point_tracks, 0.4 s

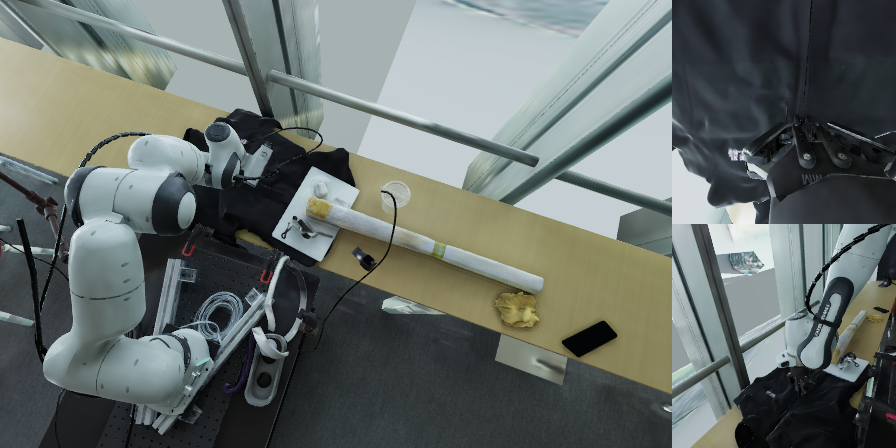R -331 -168 1322, -2 25 97, -36 90 -24, 15. Camera 1270, 0 -26 -96
0: (237.5, 164.6, 1.206)
1: (247.6, 173.9, 1.326)
2: (243.5, 182.3, 1.318)

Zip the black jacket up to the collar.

0: (219.4, 156.7, 1.211)
1: (230.5, 169.0, 1.329)
2: (228.0, 173.7, 1.324)
